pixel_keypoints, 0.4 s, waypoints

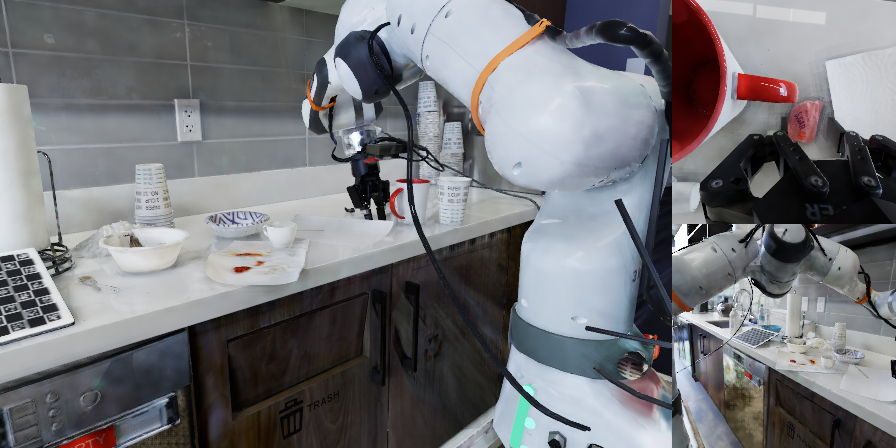R 100 -13 1167, 20 98 3, -69 16 -70, 47. Camera 270, 0 -97 -23

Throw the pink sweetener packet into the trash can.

R530427503546493501532499506
